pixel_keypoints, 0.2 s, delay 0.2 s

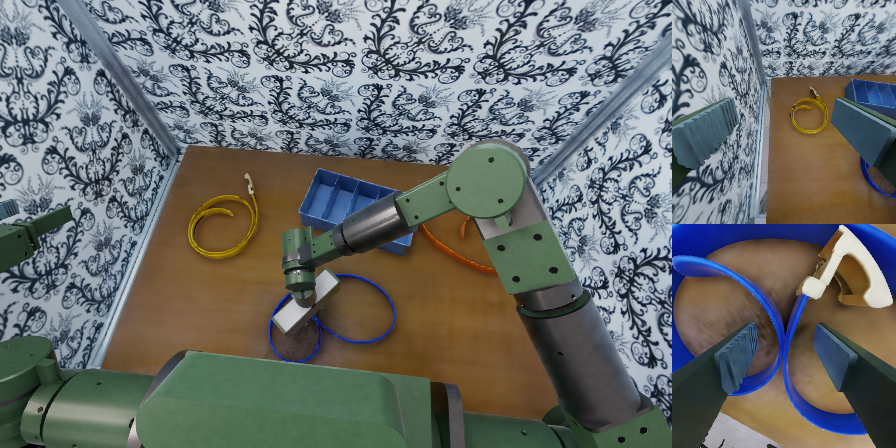R -60 220 777, 0 44 90, 72 -62 31, 52. L -474 -19 495, 10 -41 91, 99 12 -6, 86. Camera 829, 0 -44 -90

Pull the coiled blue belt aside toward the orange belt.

R472621521472643526480629510 L123537500233488500170477500
